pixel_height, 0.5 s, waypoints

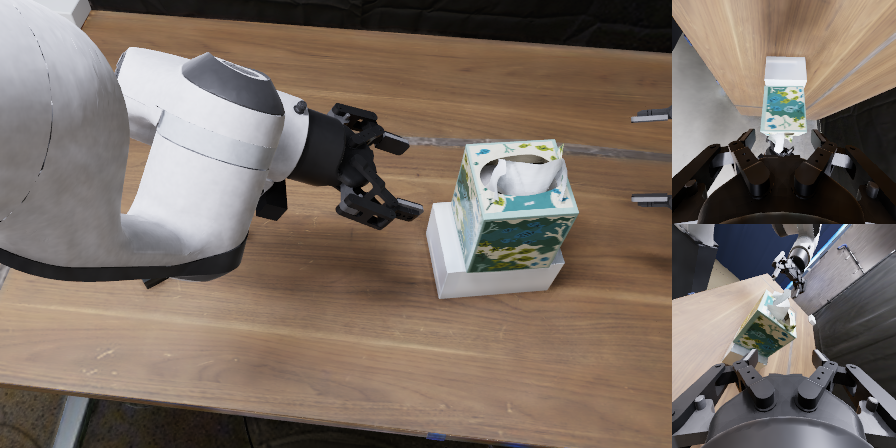R 354 574 459, -88 40 26, -8 -66 74, 85. L 82 571 428, 84 53 9, -11 0 99, 85. Camera 796, 0 84 54, 100 0 0

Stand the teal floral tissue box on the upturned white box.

R638159223500500500501 L407177225500500500500
